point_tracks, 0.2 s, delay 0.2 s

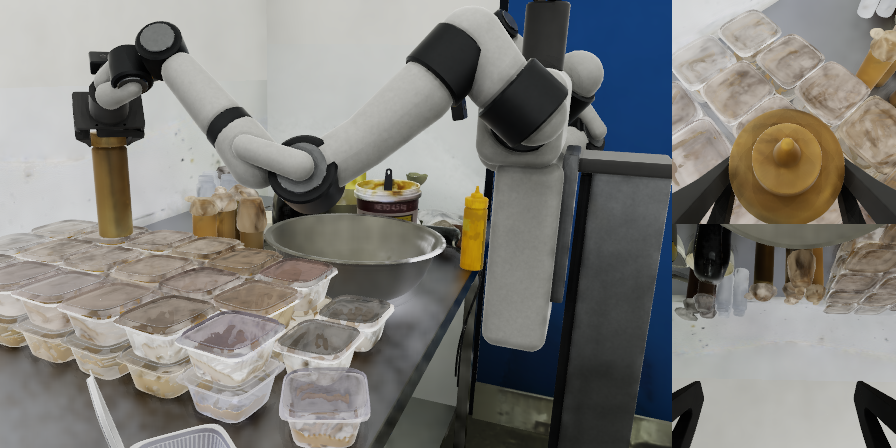R 129 -254 1242, -73 50 47, -40 25 -88, 89. L -380 -141 1016, -32 41 85, 92 -8 39, 56. Camera 486, 2 -97 -25
0: (446.6, 63.2, 1.185)
1: (406.9, 98.3, 1.290)
2: (390.4, 101.8, 1.194)
10: (109.0, 97.7, 0.914)
11: (132.4, 138.9, 1.031)
12: (84.4, 140.3, 1.002)

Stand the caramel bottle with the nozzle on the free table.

10: (70.7, 105.0, 0.818)
11: (75.7, 150.0, 0.922)
12: (51.2, 151.3, 0.904)
